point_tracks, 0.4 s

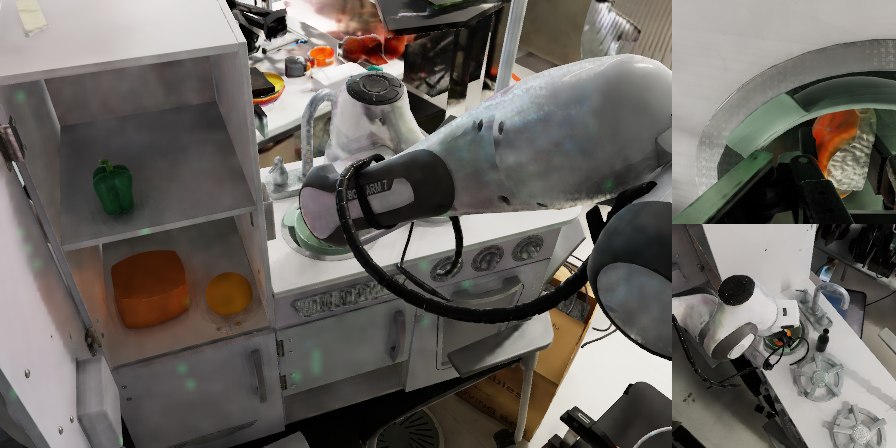R 4 20 990, -12 53 84, -83 41 -37, 31. Camera 737, 0 -74 -67
0: (348.6, 194.4, 0.889)
1: (351.6, 229.5, 0.999)
2: (325.6, 242.5, 0.980)

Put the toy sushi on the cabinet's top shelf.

0: (360.5, 163.8, 0.823)
1: (349.8, 205.8, 0.930)
2: (339.0, 210.8, 0.922)
